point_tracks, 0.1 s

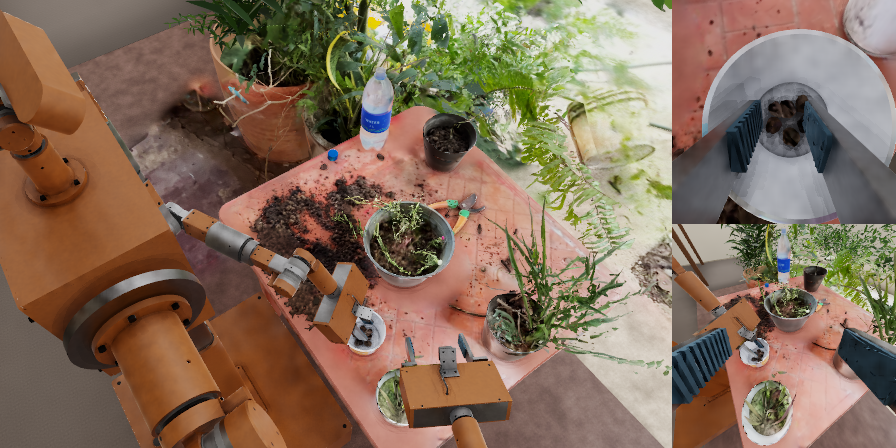R 180 219 915, -7 -47 88, 100 -7 4, 88. L 67 246 1195, 46 62 64, -35 79 -51, 33. Camera 1189, 0 -53 -85
0: (453.6, 395.4, 0.809)
1: (405.9, 347.1, 0.912)
2: (464.8, 342.4, 0.917)
10: (341.5, 301.4, 1.118)
11: (360.7, 337.9, 1.181)
12: (367.9, 317.9, 1.208)

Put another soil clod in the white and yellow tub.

0: (453.7, 395.5, 0.809)
1: (406.0, 347.1, 0.913)
2: (464.8, 342.4, 0.917)
10: (340.2, 299.9, 1.111)
11: (359.4, 336.6, 1.175)
12: (366.7, 316.6, 1.201)
